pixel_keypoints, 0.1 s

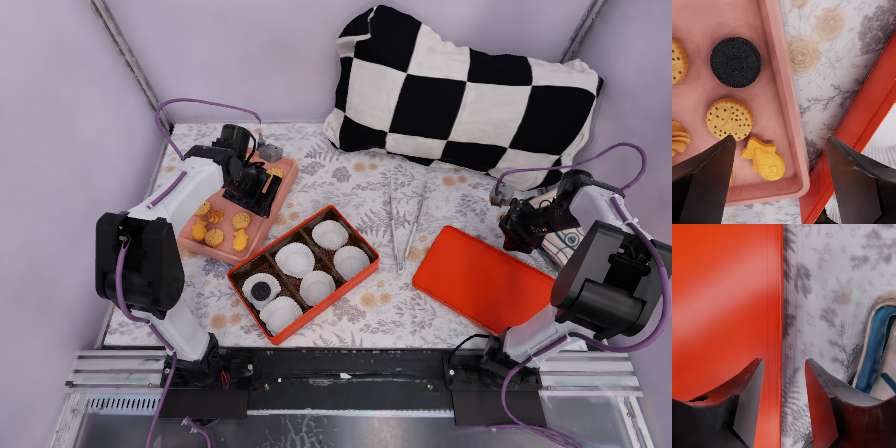R 417 39 877, -40 20 90, 55 -73 40, 34. L -196 -43 899, 23 16 96, 87 42 -28, 66. Camera 857, -2 -51 -86

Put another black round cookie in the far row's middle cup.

R718511500667535502674513498 L396443520434472519404453517
